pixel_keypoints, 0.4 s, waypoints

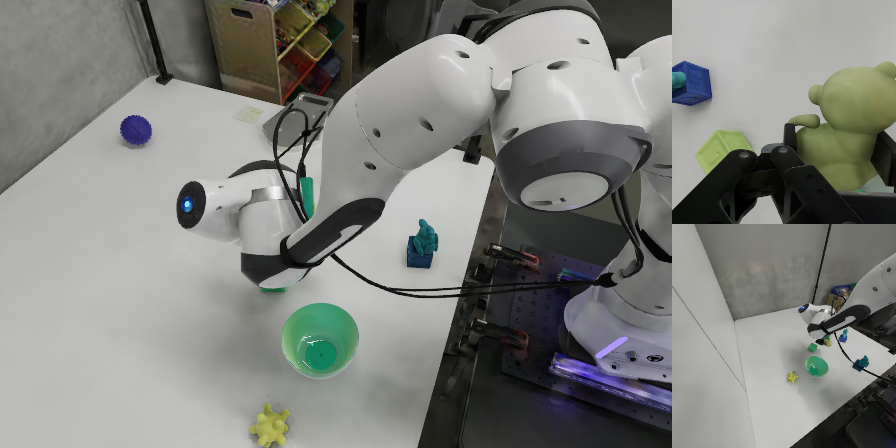R -61 33 945, 43 17 89, 2 98 -20, 53. Camera 889, 0 -65 -76

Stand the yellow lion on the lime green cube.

R431489571461467554468485567
